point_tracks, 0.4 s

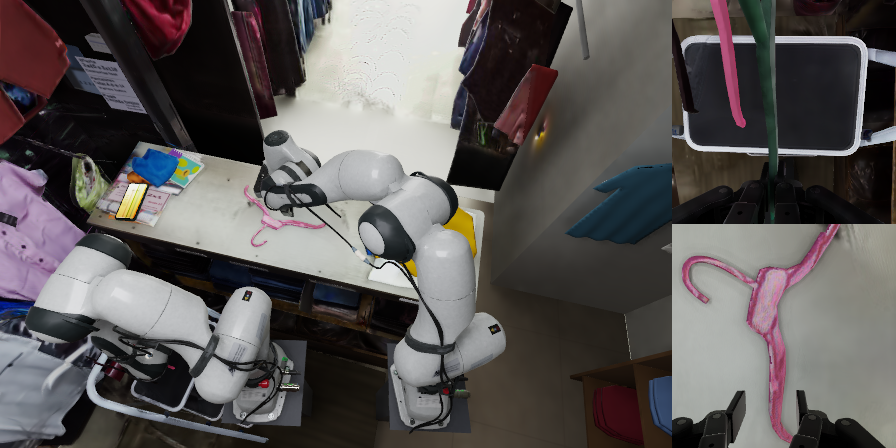R -152 -53 1276, 1 50 86, 18 -85 49, 46. L -599 436 1313, -1 50 87, 30 -83 48, 7. Camera 1184, -1 -50 -87
0: (288.1, 188.7, 1.172)
1: (290.2, 216.7, 1.259)
2: (294.8, 201.0, 1.292)
10: (155.6, 337.7, 1.208)
11: (171.5, 341.5, 1.319)
12: (167.7, 348.9, 1.306)

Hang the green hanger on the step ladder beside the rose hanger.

0: (287.1, 188.4, 1.177)
1: (289.2, 216.3, 1.265)
2: (293.8, 200.5, 1.297)
10: (158.3, 339.4, 1.250)
11: (170.8, 342.7, 1.360)
12: (168.1, 348.0, 1.351)
